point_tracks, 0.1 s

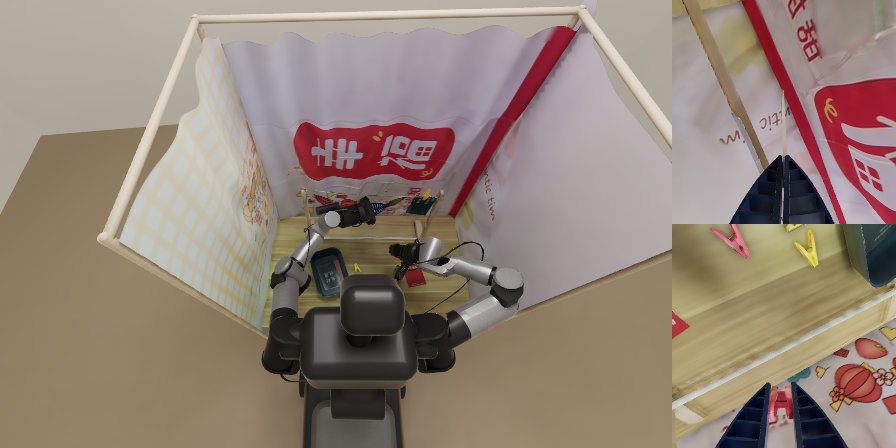R 258 126 1336, -29 7 95, -90 -37 -25, 16. L 213 -79 1303, 89 -25 37, -33 -93 15, 1. Camera 1456, -2 -47 -88
0: (406.5, 252.4, 1.222)
1: (396.0, 253.2, 1.341)
2: (389.4, 250.5, 1.332)
10: (360.9, 212.7, 1.258)
11: (383.4, 204.0, 1.304)
12: (385.1, 208.5, 1.301)

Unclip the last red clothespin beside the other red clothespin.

0: (404.9, 256.7, 1.246)
1: (393.4, 256.6, 1.363)
2: (389.7, 255.5, 1.358)
10: (360.9, 212.7, 1.258)
11: (383.4, 204.2, 1.304)
12: (385.0, 208.3, 1.301)
